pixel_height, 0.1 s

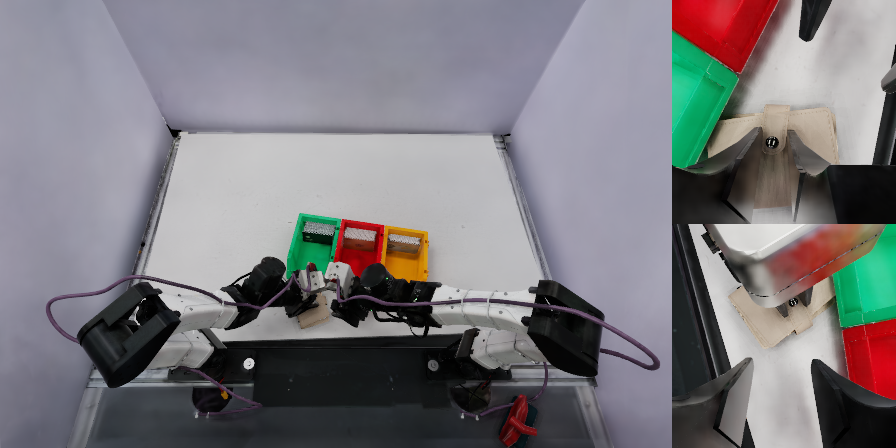R 10 872 299, -78 59 23, 28 0 96, 46. L -49 923 328, 80 55 23, 28 0 -96, 20. Camera 957, 0 86 52, 100 -1 0

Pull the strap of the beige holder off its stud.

R338304085500500500501 L316303035500517501488
